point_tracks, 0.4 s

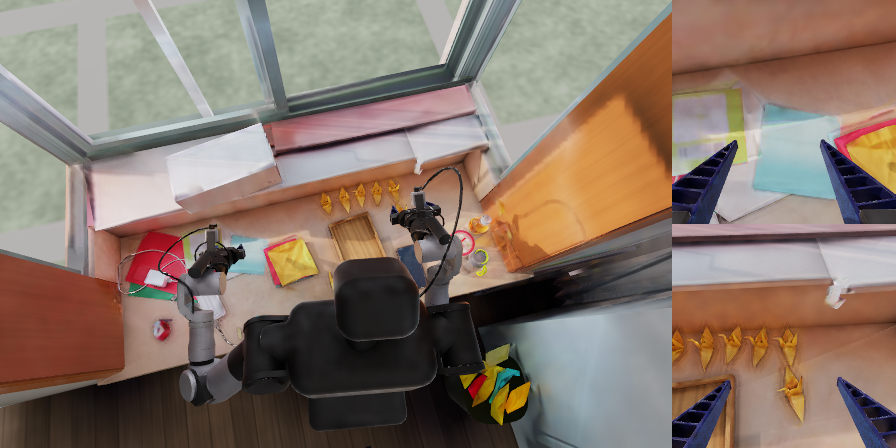R 254 -71 1221, -16 -55 82, 98 -20 5, 103. L -387 80 1250, -1 -37 93, 100 -6 -1, 84. Camera 1330, -1 -32 -95
0: (420.1, 222.7, 1.123)
1: (391.1, 207.4, 1.218)
2: (425.0, 200.6, 1.224)
10: (218.8, 262.0, 1.139)
11: (243.2, 245.4, 1.249)
12: (214.5, 247.1, 1.251)

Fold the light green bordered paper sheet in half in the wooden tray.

10: (212.2, 259.2, 1.167)
11: (234.4, 245.4, 1.283)
12: (208.4, 249.1, 1.281)
